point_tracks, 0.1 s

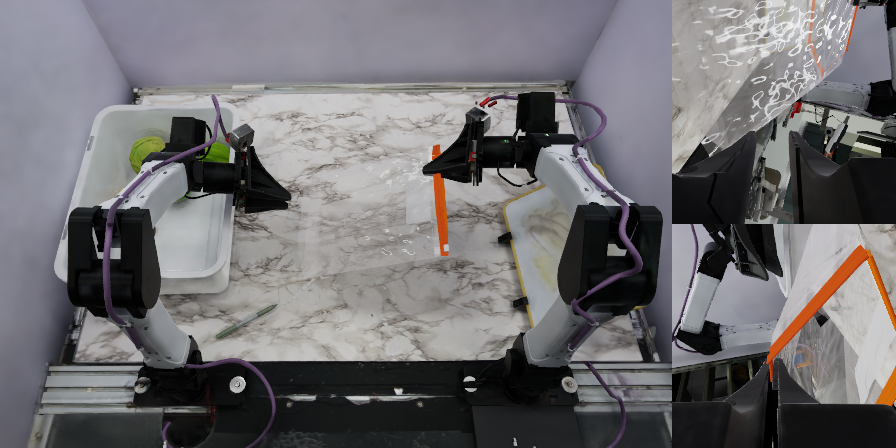R 173 -103 896, -95 -5 31, 24 54 81, 1. L -101 -50 919, 96 4 28, 25 -53 -81, 27. Camera 970, -2 -50 -87
0: (502.0, 167.5, 0.859)
1: (431.4, 162.9, 0.887)
2: (432.4, 170.4, 0.904)
10: (214.7, 193.0, 0.886)
11: (283.5, 189.5, 0.900)
12: (279.3, 204.0, 0.937)

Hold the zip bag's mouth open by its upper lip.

0: (502.3, 167.9, 0.856)
1: (432.1, 161.4, 0.891)
2: (433.1, 168.8, 0.906)
10: (196.3, 185.1, 0.866)
11: (267.8, 178.5, 0.878)
12: (261.8, 198.8, 0.930)
